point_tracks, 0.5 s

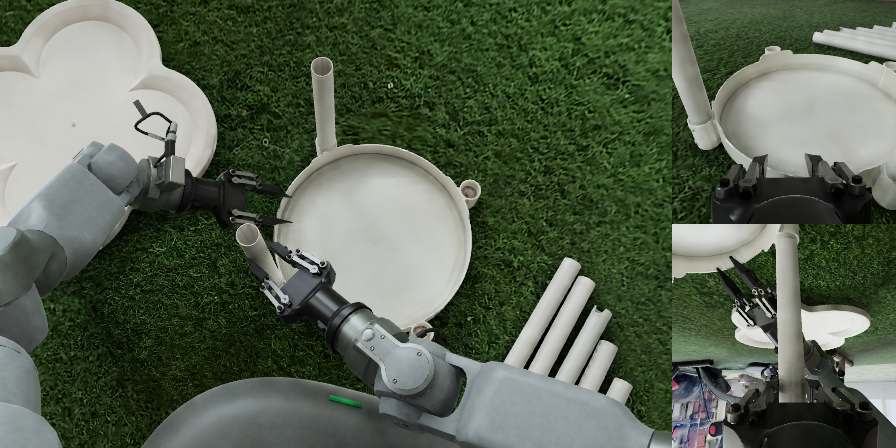R -106 35 1044, -67 -50 55, -68 71 -19, 28. L -82 -25 1265, 83 14 55, 3 96 -29, 41. Camera 1244, 0 -29 -96
0: (315.3, 299.8, 0.978)
1: (268.8, 237.6, 1.048)
2: (243.7, 263.1, 1.039)
10: (217.5, 197.3, 1.199)
11: (285.4, 227.0, 1.256)
12: (284.9, 190.9, 1.273)

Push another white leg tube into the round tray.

0: (317.8, 296.4, 0.979)
1: (263.3, 242.0, 1.047)
2: (252.8, 252.6, 1.042)
10: (216.2, 201.3, 1.202)
11: (283.9, 231.1, 1.258)
12: (283.5, 194.6, 1.276)
